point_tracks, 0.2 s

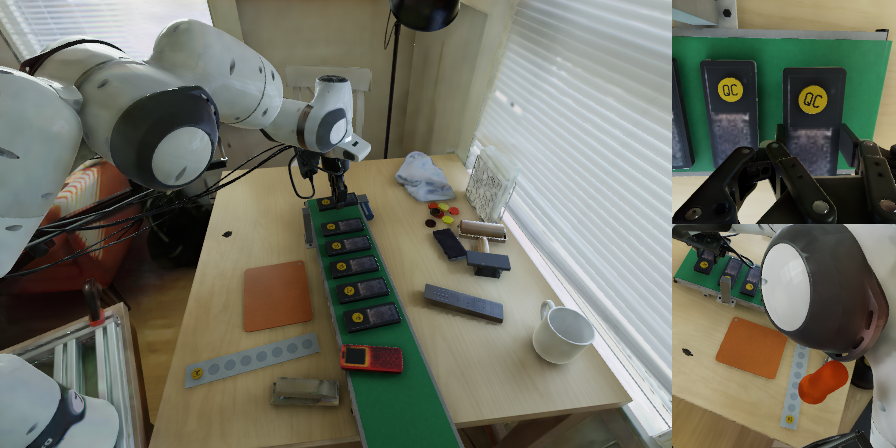R 4 -69 947, 4 72 69, -23 -67 71, 50. Camera 679, -2 -74 -68
0: (336.0, 165.4, 0.864)
1: (340.4, 208.0, 0.922)
2: (334.7, 193.0, 0.972)

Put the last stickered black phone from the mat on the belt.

0: (335.1, 172.4, 0.882)
1: (338.0, 212.0, 0.945)
2: (334.3, 201.5, 0.981)
